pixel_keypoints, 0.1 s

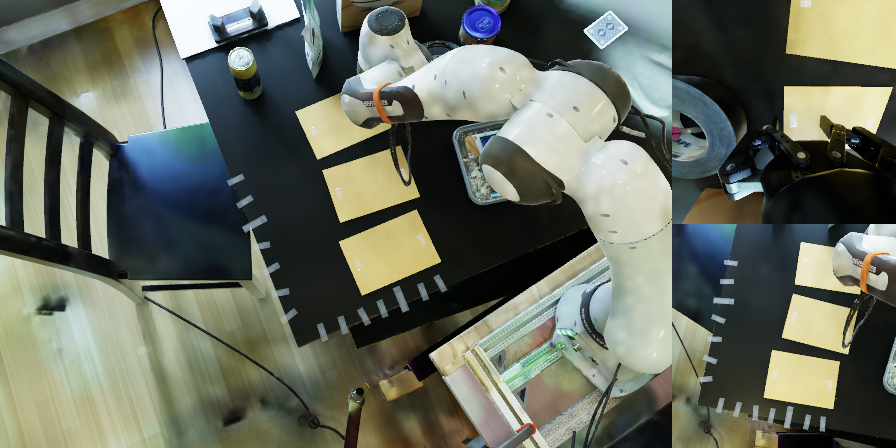R 82 -266 1475, -2 28 96, -89 42 -14, 74. Camera 1383, -1 -25 -97

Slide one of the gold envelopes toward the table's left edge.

R538288501553314502514338501
